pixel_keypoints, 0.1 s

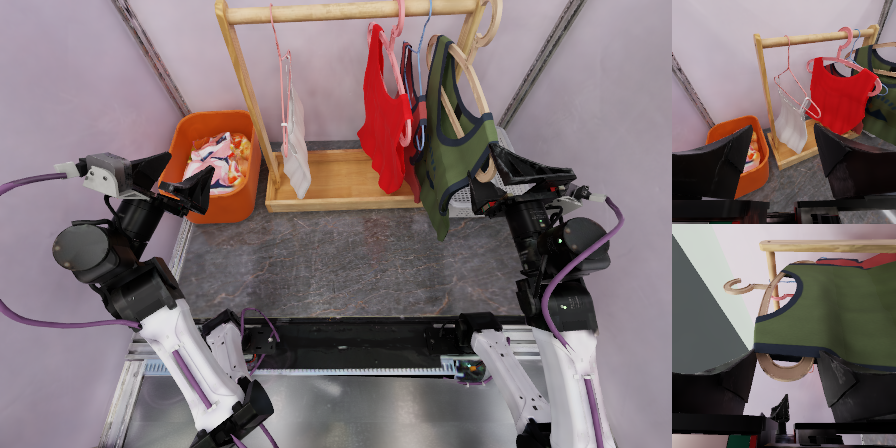R 270 -107 512, -10 -94 33, 1 33 94, 79. L -265 -105 502, 33 -92 23, 94 31 -14, 85. Camera 855, -3 -49 -87

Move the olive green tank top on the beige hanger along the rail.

R663488539653383567638408491 L317505500376424500324399500
